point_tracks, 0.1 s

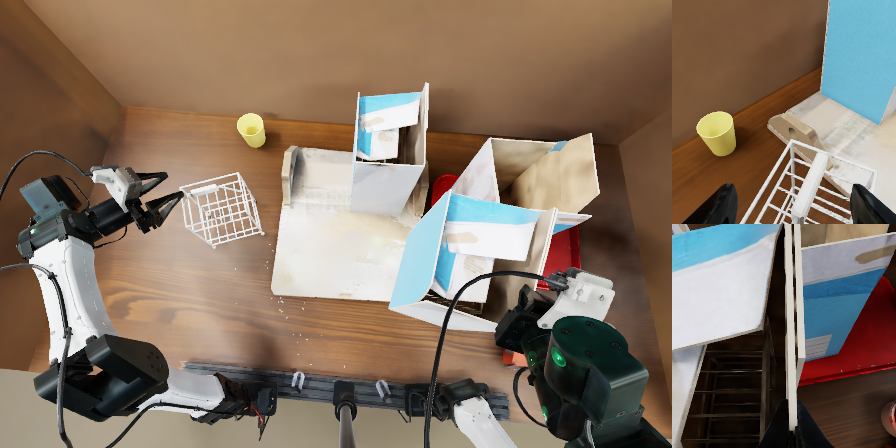R 280 102 491, 21 -50 84, 95 30 -6, 2. L -337 -76 677, 70 -53 48, 68 70 -21, 54. Camera 924, 0 -32 -95
0: (554.7, 363.5, 0.390)
1: (519.7, 291.3, 0.492)
2: (534.7, 296.1, 0.490)
10: (108.0, 217.5, 0.619)
11: (179.6, 199.1, 0.669)
12: (158.6, 174.1, 0.685)

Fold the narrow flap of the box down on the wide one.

0: (567.9, 366.9, 0.393)
1: (519.4, 297.4, 0.499)
2: (532.5, 300.0, 0.499)
10: (110.9, 218.4, 0.638)
11: (180.4, 200.5, 0.683)
12: (160.4, 175.9, 0.701)
